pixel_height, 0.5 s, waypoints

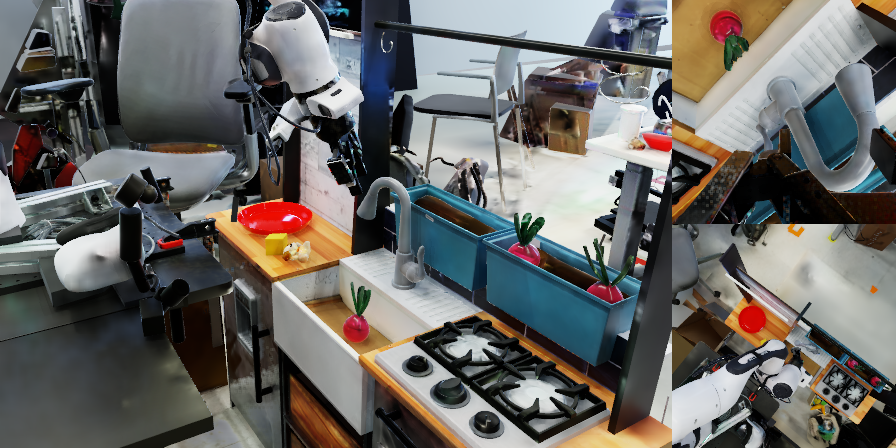R 42 410 1156, 37 91 18, 16 -25 95, 61. Camera 735, 0 39 92, 100 0 0

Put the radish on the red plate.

R342221259491480502501
